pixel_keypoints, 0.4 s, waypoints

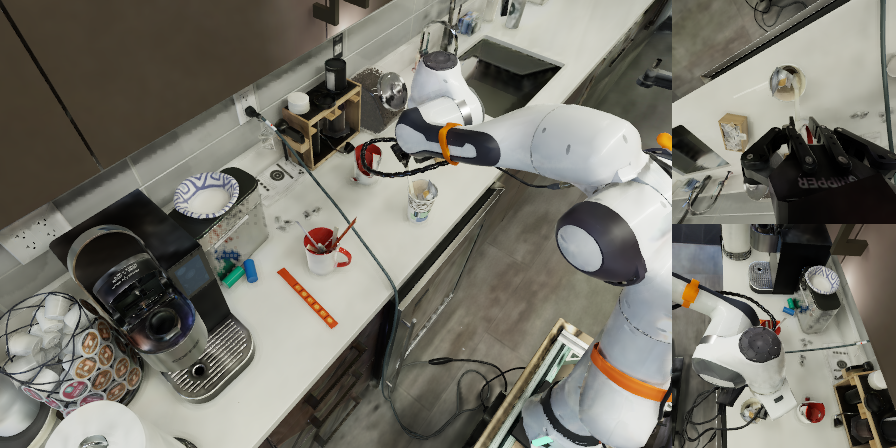R 203 -172 1142, 0 44 90, -91 37 -19, 31. Camera 999, -1 -62 -79

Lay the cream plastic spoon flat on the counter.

R579384545579420539565427541
